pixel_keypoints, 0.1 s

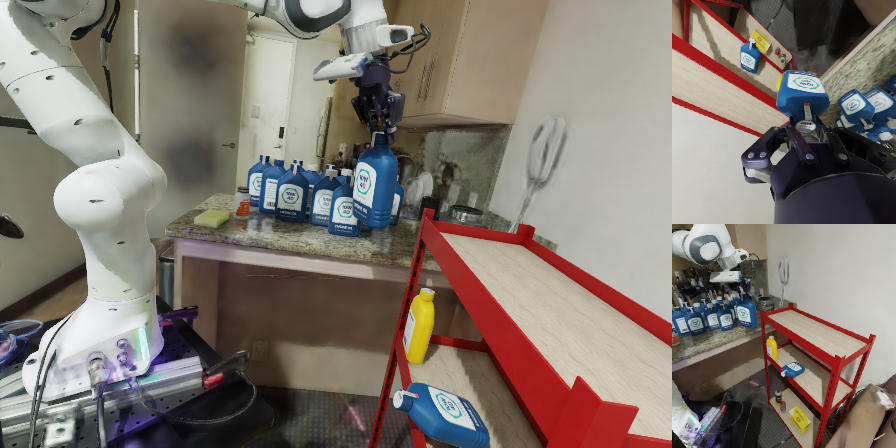R 102 -186 716, 24 85 48, -58 -27 77, 37. Camera 342, 15 -95 -27

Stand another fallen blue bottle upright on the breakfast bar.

R527294545539376573532375530
